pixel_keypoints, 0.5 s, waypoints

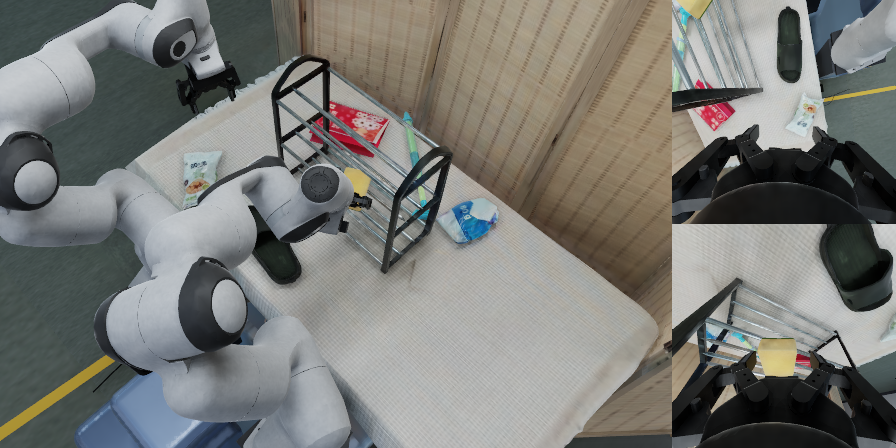R 17 -61 1304, 14 3 99, -96 -24 15, 85. L -298 -293 1321, 2 53 85, -88 41 -23, 85. Camera 1299, 0 -53 -85

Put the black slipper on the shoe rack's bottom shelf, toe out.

R489463431507475450459464426 L336218539328282540369271533
